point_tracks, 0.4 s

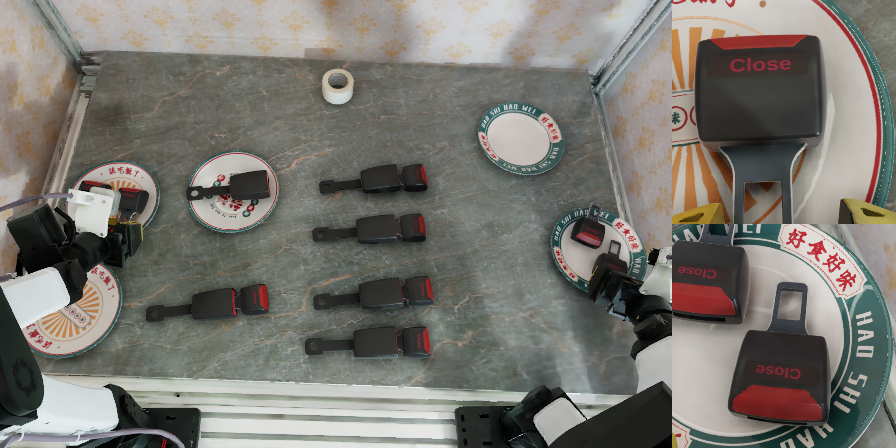R 491 99 797, 23 -36 91, 94 32 -11, 75. L -393 2 867, 14 -41 90, 98 17 -7, 39. Camera 839, 2 -40 -92
0: (655.2, 321.7, 0.688)
1: (599.5, 273.5, 0.802)
2: (656.6, 292.2, 0.792)
10: (80.7, 255.4, 0.759)
11: (136.9, 227.6, 0.865)
12: (106.2, 222.2, 0.870)

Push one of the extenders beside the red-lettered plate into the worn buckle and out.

0: (655.1, 321.7, 0.688)
1: (599.7, 273.6, 0.802)
2: (656.3, 292.2, 0.792)
10: (82.0, 250.1, 0.705)
11: (165.5, 237.2, 0.796)
12: (121.8, 206.9, 0.815)
